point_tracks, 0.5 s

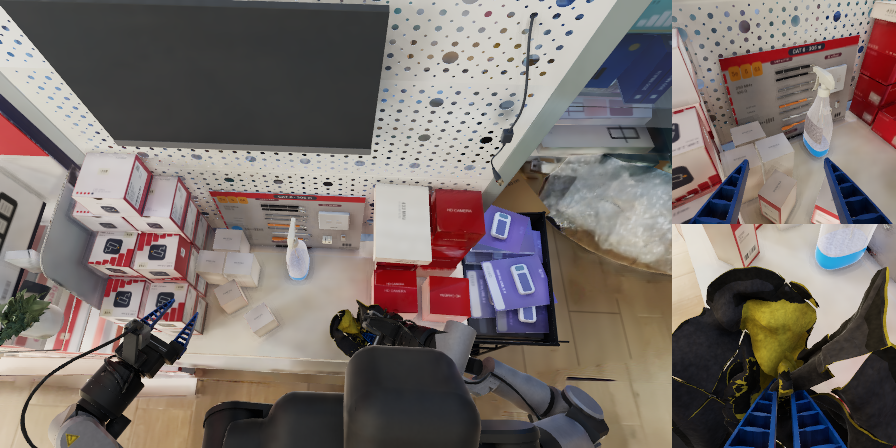R 78 282 1057, -60 4 80, 44 -82 37, 10. L -336 191 878, 46 -67 59, 88 43 -20, 59. Camera 1200, 0 -41 -91
0: (398.7, 339.8, 0.961)
1: (363.2, 336.4, 1.051)
2: (367.8, 326.0, 1.062)
10: (141.9, 358.7, 0.808)
11: (197.2, 319.8, 0.871)
12: (168.0, 302.7, 0.886)

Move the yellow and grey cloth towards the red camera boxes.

0: (435.1, 343.8, 0.962)
1: (396.0, 340.0, 1.050)
2: (398.4, 332.7, 1.058)
10: (141.9, 358.6, 0.808)
11: (197.4, 319.7, 0.870)
12: (167.8, 302.5, 0.886)
